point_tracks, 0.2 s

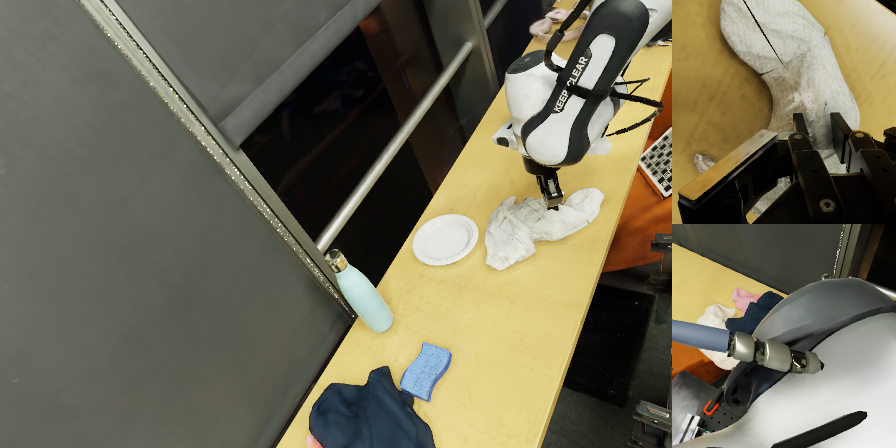R 476 -46 858, 45 66 60, -11 71 -70, 23. Camera 777, -45 -66 -60
0: (544.1, 162.0, 0.786)
1: (548.3, 196.7, 0.873)
2: (553.6, 209.7, 0.843)

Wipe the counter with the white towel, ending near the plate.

0: (543.5, 179.0, 0.755)
1: (549.6, 217.1, 0.833)
2: (553.0, 223.4, 0.819)
